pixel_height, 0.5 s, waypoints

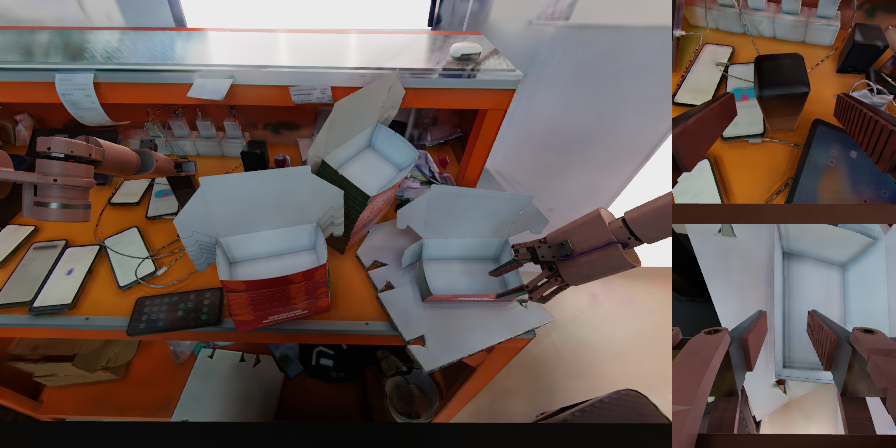R 293 484 319, -45 88 17, -1 -20 98, 36. L -371 443 591, -9 67 74, 99 -1 13, 81. Base. Head 0 46. Camera 575, 0 72 70, 100 0 0

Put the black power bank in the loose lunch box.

R488290068499499500499 L181176096500499500500 B500500500
